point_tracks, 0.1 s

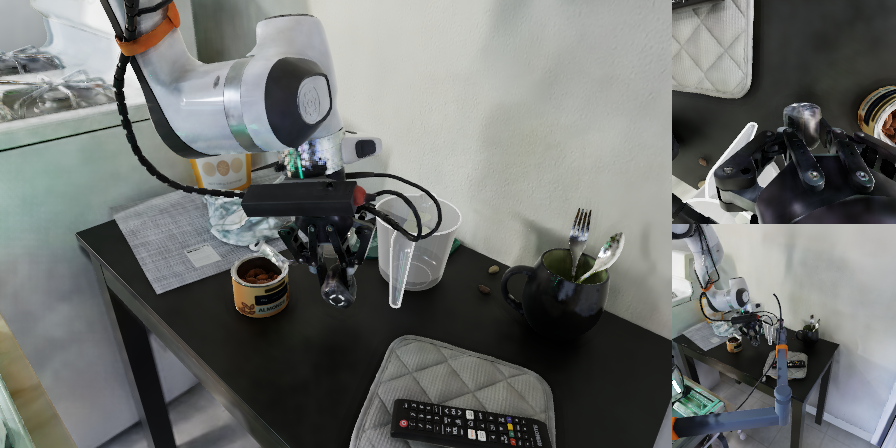R -1 80 654, 16 90 41, -94 1 34, 33. Camera 474, 3 -85 -52
0: (321.3, 203.0, 0.605)
1: (353.3, 280.3, 0.645)
2: (318.5, 279.3, 0.663)

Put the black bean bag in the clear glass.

0: (325.5, 144.2, 0.598)
1: (341.2, 226.4, 0.647)
2: (328.0, 225.5, 0.654)
